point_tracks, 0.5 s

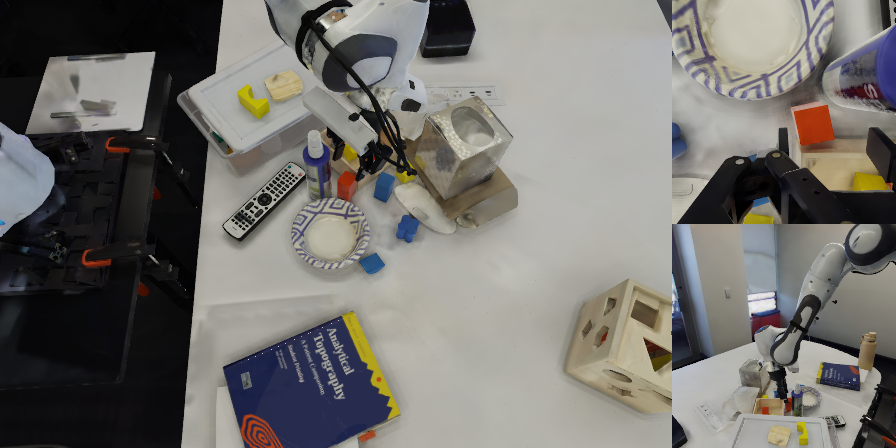R 25 -111 832, -20 58 79, -68 -66 32, 60. Camera 783, -1 -44 -90
0: (364.1, 118.3, 0.738)
1: (363.2, 179.4, 0.820)
2: (334.8, 153.7, 0.845)

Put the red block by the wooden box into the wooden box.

0: (366.2, 128.8, 0.758)
1: (365.7, 187.3, 0.840)
2: (337.8, 162.5, 0.866)
